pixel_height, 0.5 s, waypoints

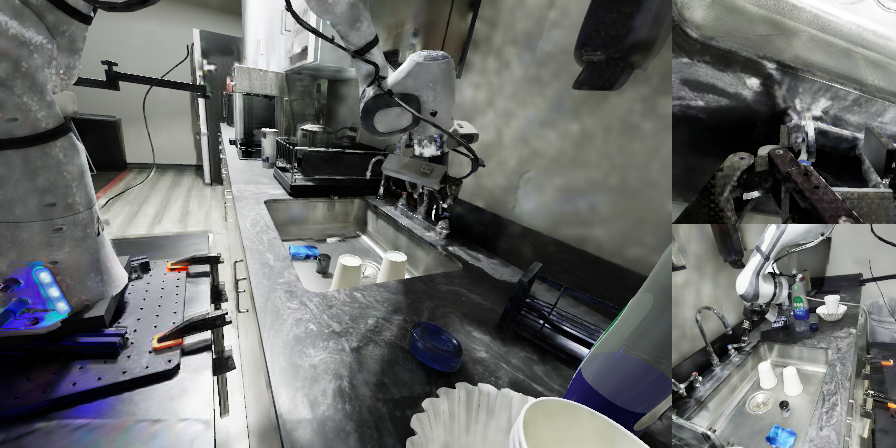R 268 198 653, 34 88 32, -69 0 72, 57. Camera 299, 4 39 92, 99 -11 0

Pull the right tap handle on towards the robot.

R436172195500500500499
